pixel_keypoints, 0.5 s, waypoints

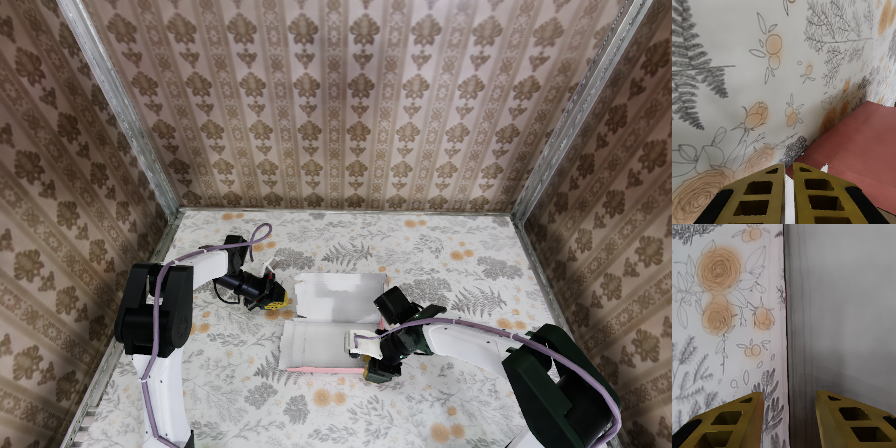R 72 329 809, -49 62 61, 3 -69 73, 30. L -138 207 921, 73 49 48, 68 -51 -52, 0. Camera 856, 0 -67 -74

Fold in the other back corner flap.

R561684511531733508531697513 L415594507456619506452623507
